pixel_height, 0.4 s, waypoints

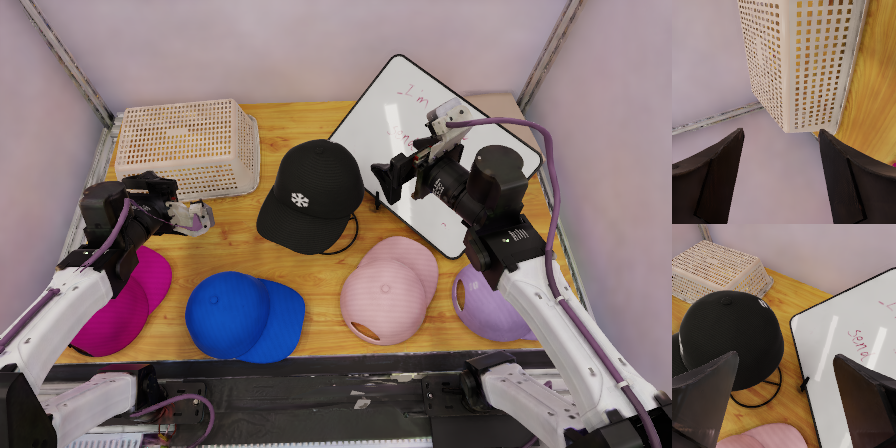R 100 539 430, -59 10 80, 80 1 59, 85. L -365 670 451, 14 48 87, 3 88 -48, 64. Camera 847, -1 87 49, 100 1 0

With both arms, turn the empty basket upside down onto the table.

R399156308500500500499 L154185191504500500501
